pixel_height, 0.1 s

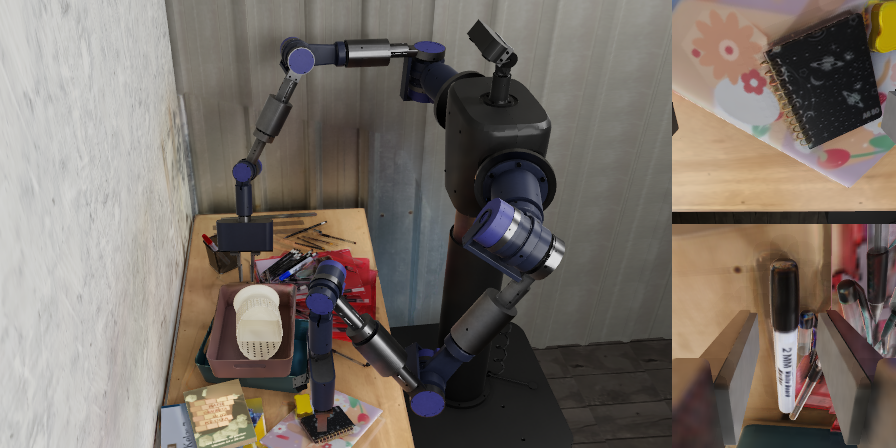R -260 1287 1609, 0 94 -34, 100 0 0, 25. L -34 1191 1035, -2 100 2, -10 -2 99, 90. Camera 1333, 0 56 83, 100 0 0

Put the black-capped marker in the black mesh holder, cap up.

R247278034499498500497 L321409140500500500500
